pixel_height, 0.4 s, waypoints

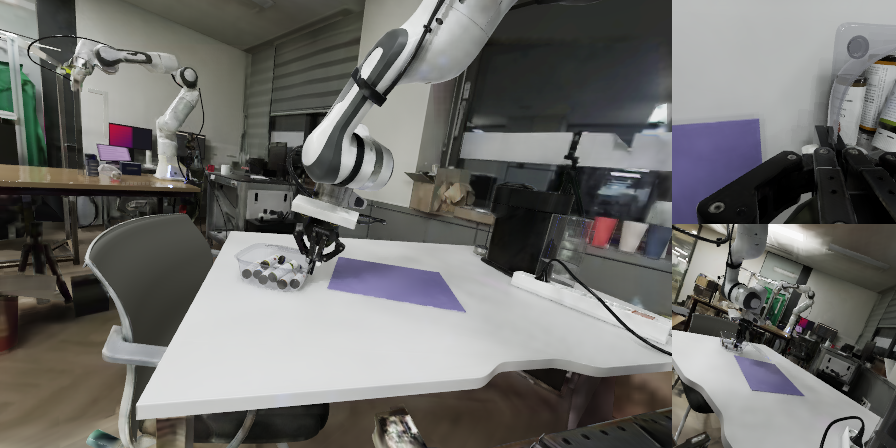R -30 244 634, -15 99 3, -97 -15 17, 4. Camera 287, 2 20 98, 99 -12 0

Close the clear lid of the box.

R313270040499500499526
